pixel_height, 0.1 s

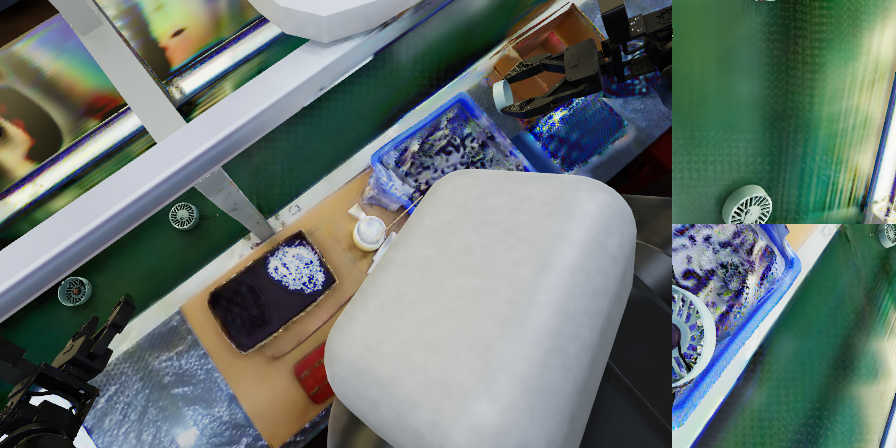R 344 666 416, -74 67 2, 14 12 98, 65. L -451 750 0, -9 70 71, 82 -35 46, 92. Camera 852, 0 98 22, 100 0 0

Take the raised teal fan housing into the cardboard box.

R527078185493514484489 L087302088484492513499
